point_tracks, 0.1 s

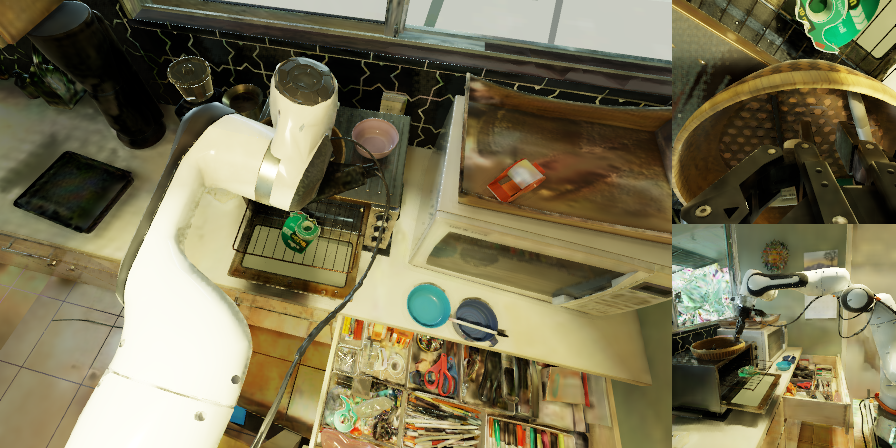R -79 -109 685, -13 16 98, -93 33 -17, 24. Camera 882, 0 -46 -89
0: (301.2, 153.9, 0.568)
1: (309.6, 171.7, 0.689)
2: (290.8, 177.7, 0.681)

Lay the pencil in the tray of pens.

0: (309.1, 125.9, 0.575)
1: (314.5, 144.4, 0.697)
2: (296.9, 152.0, 0.689)
